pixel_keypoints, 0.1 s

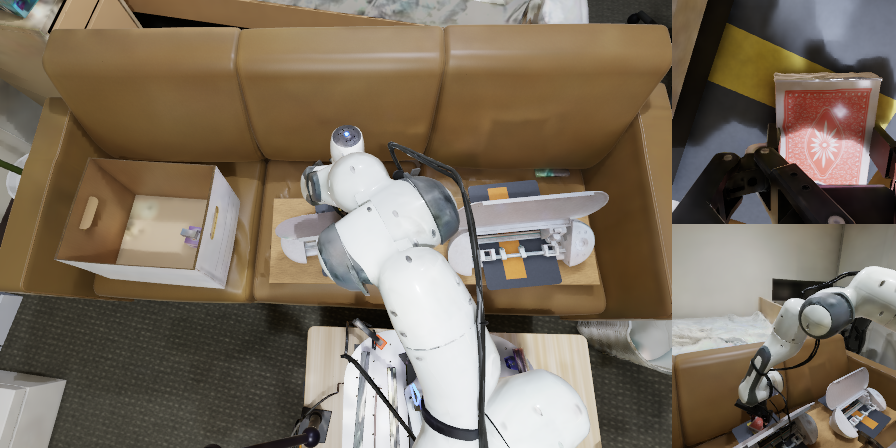R 41 -121 1207, 4 26 96, -51 -82 25, 66. Camera 1242, -4 -26 -96

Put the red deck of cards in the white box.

R512424500516454504509437496
